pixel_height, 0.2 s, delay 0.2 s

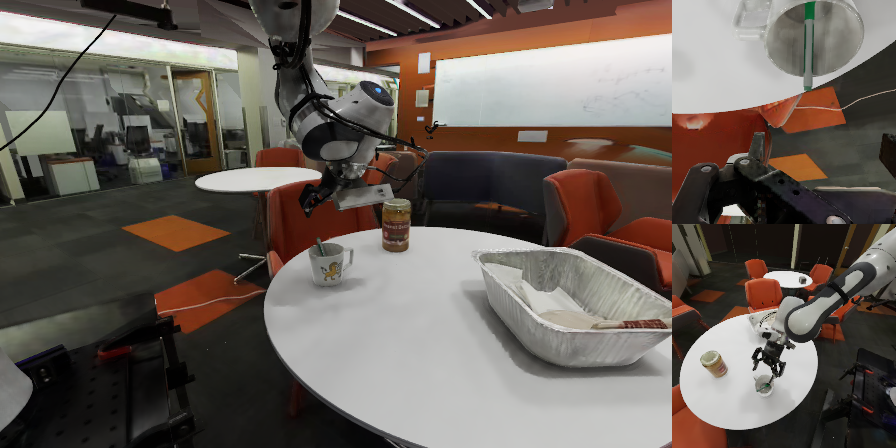R -37 233 784, -32 78 54, -87 -1 -50, 88. Camera 422, -1 32 95, 100 3 0

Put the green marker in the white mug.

R323213188500500500500
